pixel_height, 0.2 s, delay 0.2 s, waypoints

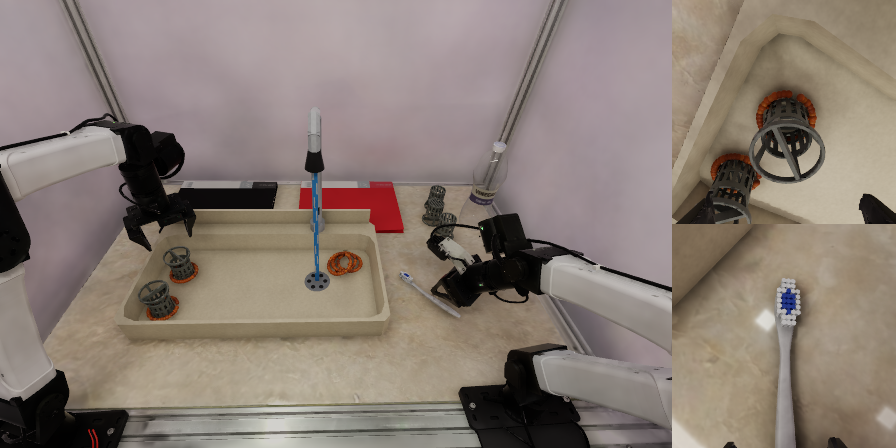R 249 571 447, -42 80 44, 73 1 68, 37. L -358 508 517, 0 100 1, 83 -1 56, 78. Camera 638, 2 66 75, 100 -2 0

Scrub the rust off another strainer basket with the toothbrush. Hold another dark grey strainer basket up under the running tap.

R440290050491502509494 L172245109500499500501
